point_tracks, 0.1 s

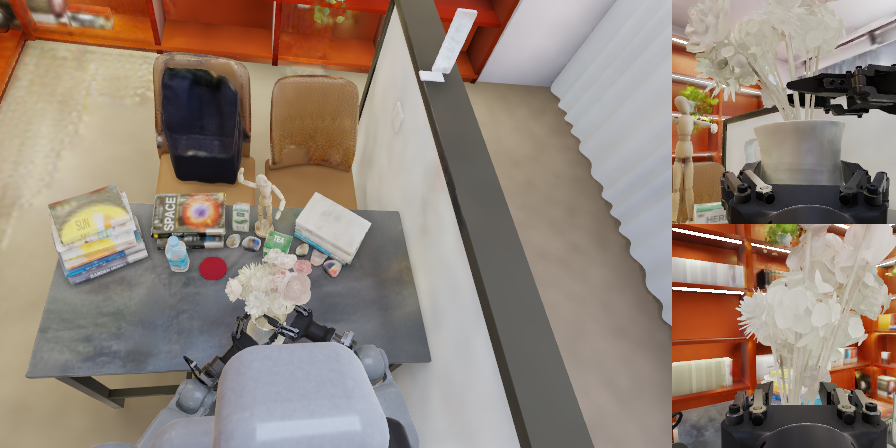R -182 220 1126, -88 -46 10, 44 -72 53, 51. L -186 259 1196, 64 -72 26, 76 62 -19, 85. Camera 1342, 17 -51 -84
0: (307.3, 328.1, 1.114)
1: (260.9, 317.4, 1.107)
2: (274.9, 295.4, 1.145)
10: (240.8, 349.0, 1.165)
11: (284.2, 327.6, 1.186)
12: (257.0, 303.2, 1.206)

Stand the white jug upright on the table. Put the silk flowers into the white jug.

0: (306.9, 329.2, 1.124)
1: (265.1, 312.1, 1.128)
2: (271.0, 302.8, 1.144)
10: (240.8, 349.0, 1.165)
11: (278.8, 322.8, 1.190)
12: (262.3, 308.0, 1.202)
